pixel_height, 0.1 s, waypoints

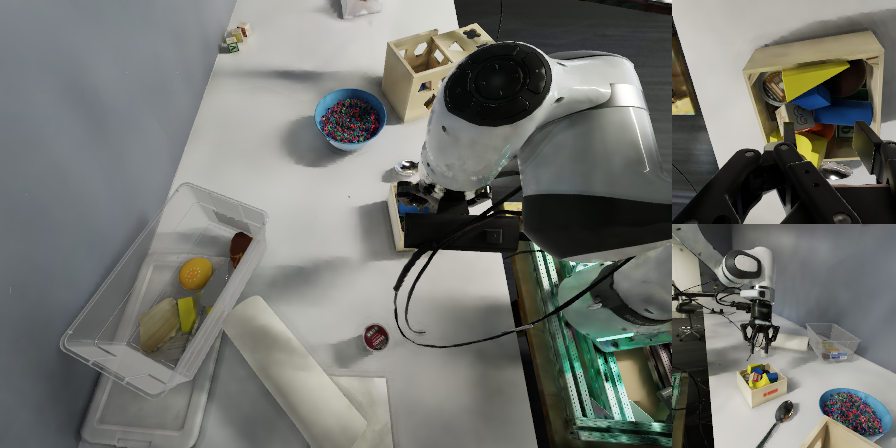R 169 489 283, 16 96 25, -99 13 11, 47. Camera 627, -2 89 45, 100 2 0

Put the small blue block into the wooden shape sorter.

R434204132504502501499
